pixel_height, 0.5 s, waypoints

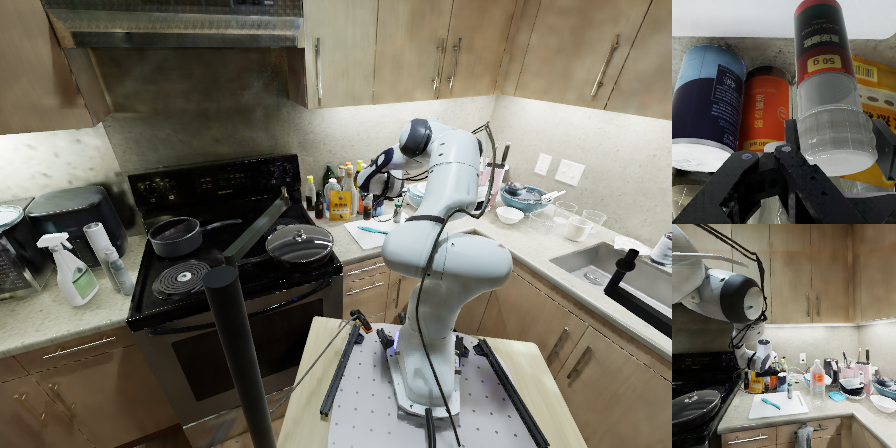R 156 634 1306, -22 80 56, -92 2 -38, 49. Camera 811, 0 52 86, 100 0 0

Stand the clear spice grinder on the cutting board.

R381196178501509502459
